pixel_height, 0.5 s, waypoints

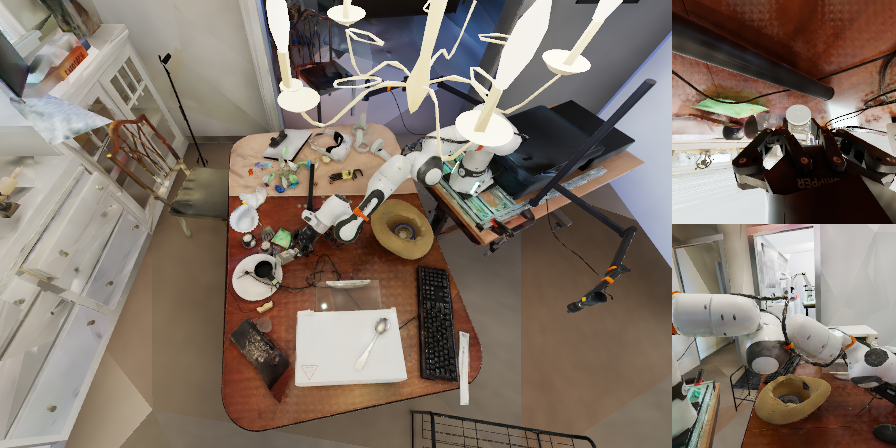R -195 1152 594, -65 62 -43, 54 -2 -84, 44. Camera 1195, 0 84 55, 100 0 0

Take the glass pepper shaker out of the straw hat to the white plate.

R293253037500500500461
